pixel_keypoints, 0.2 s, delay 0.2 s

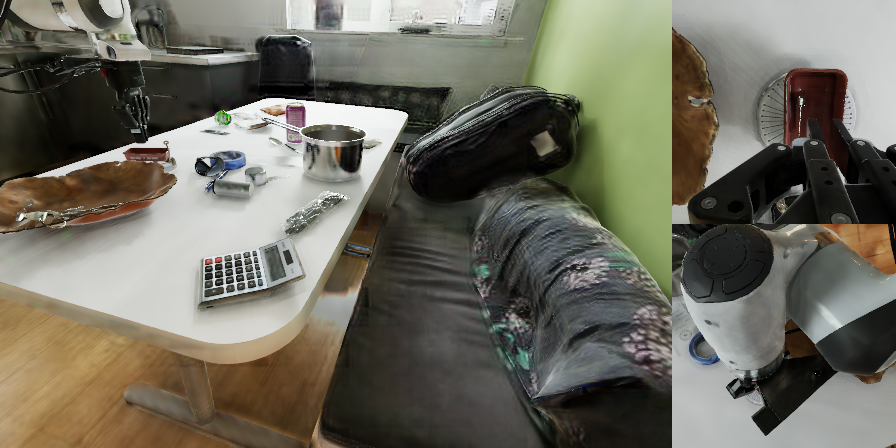R -472 -210 789, -3 87 50, -9 -50 86, 14. Camera 319, 4 -86 -50

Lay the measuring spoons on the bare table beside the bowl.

R267272357284369351282363364
